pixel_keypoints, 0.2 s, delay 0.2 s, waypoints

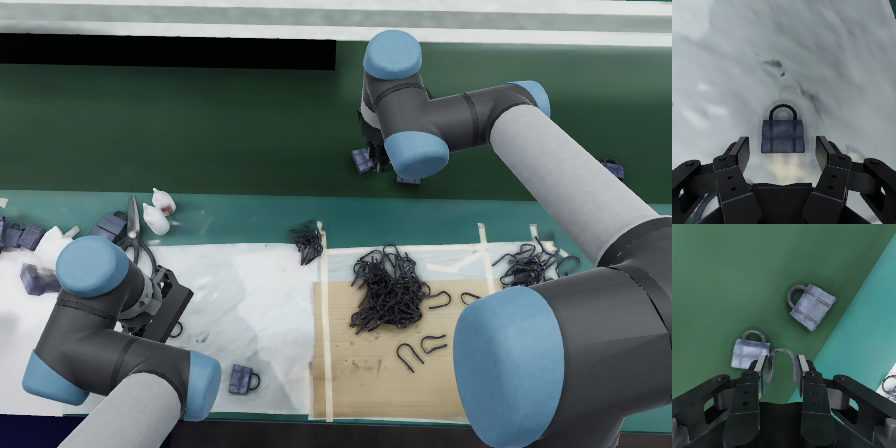R 77 -120 1039, 0 38 93, 46 82 -33, 26. L -296 158 958, 0 38 93, -43 84 -34, 60. Camera 988, 0 -38 -93

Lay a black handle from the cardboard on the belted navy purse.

R532333531527381524531394531 L300614500310675499337608501
